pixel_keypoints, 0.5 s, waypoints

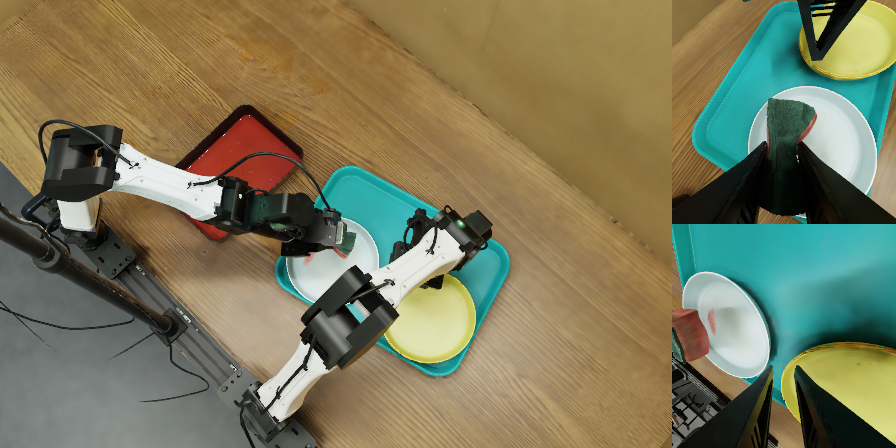R 118 92 1266, -35 22 91, 92 28 28, 20. L -17 26 1267, 66 21 72, -10 98 -20, 32. Camera 1301, 0 -31 -95

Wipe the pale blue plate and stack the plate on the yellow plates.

R581540508541556505563563508 L447501500491528502492512498
